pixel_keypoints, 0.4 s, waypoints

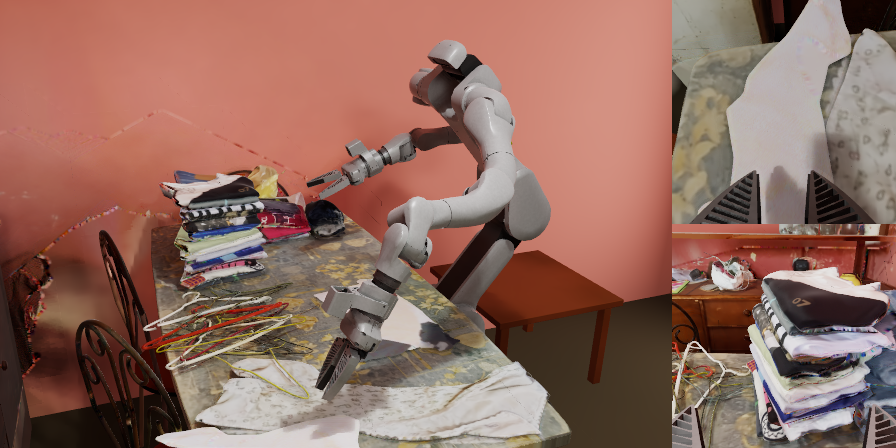R -67 -112 2140, -88 44 -17, -34 -33 88, 119. L -21 334 1330, -48 87 8, -33 -27 90, 35. Camera 888, 0 -94 -34

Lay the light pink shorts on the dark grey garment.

R512426500487457502473441498 L516694527486757530493778527
